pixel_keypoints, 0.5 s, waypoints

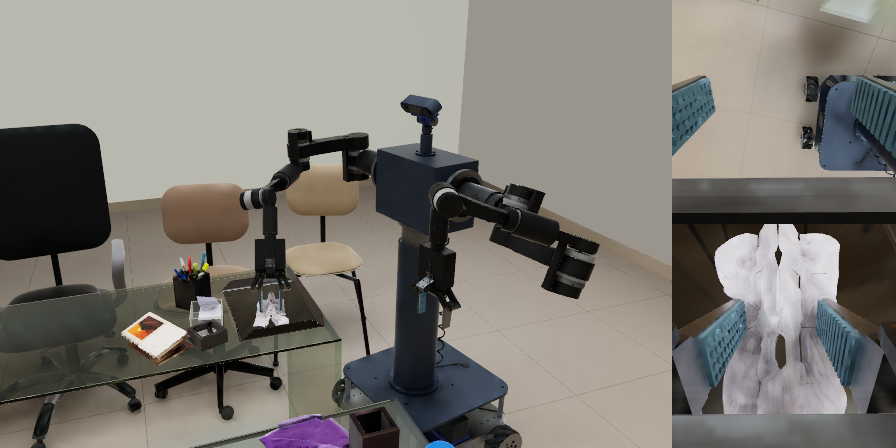R -193 248 1757, 4 96 -27, -100 2 -8, 49. L 254 252 1550, 0 94 35, -54 -29 79, 84. Base. Camera 860, 0 -94 -34

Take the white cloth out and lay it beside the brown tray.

R435562502439621501433622503 L599581500583631500610656500 B500500500
